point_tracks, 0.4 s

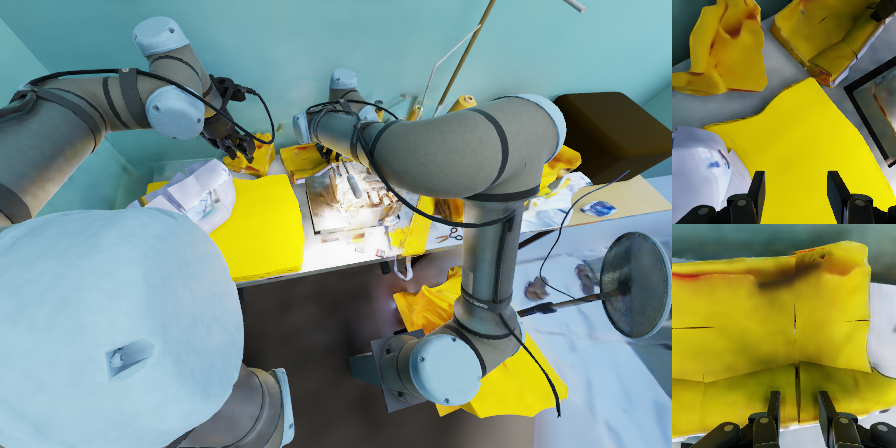R -14 -246 932, -11 48 87, 93 -25 26, 32. L -264 -187 677, 9 37 93, 95 24 -19, 51. Camera 740, 10 -49 -86
0: (335.8, 135.4, 0.828)
1: (326.0, 161.5, 0.925)
2: (338.7, 159.0, 0.939)
10: (218.5, 125.4, 0.566)
11: (253.0, 159.7, 0.670)
12: (230.7, 155.0, 0.684)

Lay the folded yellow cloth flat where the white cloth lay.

0: (336.1, 137.2, 0.828)
1: (326.3, 163.1, 0.926)
2: (338.8, 160.6, 0.939)
10: (209.9, 131.5, 0.555)
11: (246.4, 167.1, 0.657)
12: (223.4, 159.9, 0.674)
